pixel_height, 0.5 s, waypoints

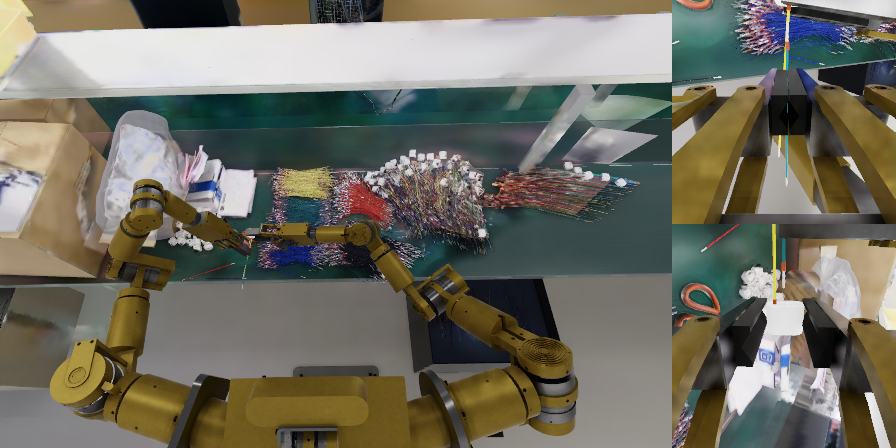R -293 1035 494, -91 38 18, -38 -92 2, 28. L -310 1028 435, 37 93 -2, 93 -37 -3, 0. Camera 1226, -2 89 46, 100 2 0

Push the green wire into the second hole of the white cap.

R253235192500500500472 L246250197500500500499
